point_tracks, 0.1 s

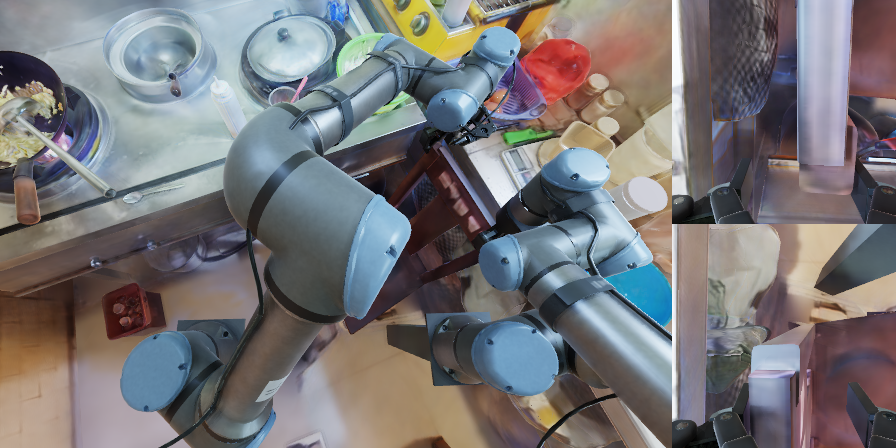R 384 45 718, 4 43 90, -91 39 -15, 65. L 282 -221 803, -2 32 95, -90 40 -15, 65. Camera 765, 2 -32 -95
0: (514.4, 221.0, 0.610)
1: (503.3, 235.2, 0.724)
2: (475.3, 248.8, 0.712)
10: (454.3, 116.2, 0.689)
11: (423.8, 150.6, 0.796)
12: (449.7, 139.7, 0.809)

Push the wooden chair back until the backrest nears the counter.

0: (514.9, 220.7, 0.609)
1: (503.6, 235.6, 0.723)
2: (475.3, 248.5, 0.711)
10: (456.5, 116.6, 0.691)
11: (425.9, 150.6, 0.799)
12: (451.8, 140.4, 0.811)
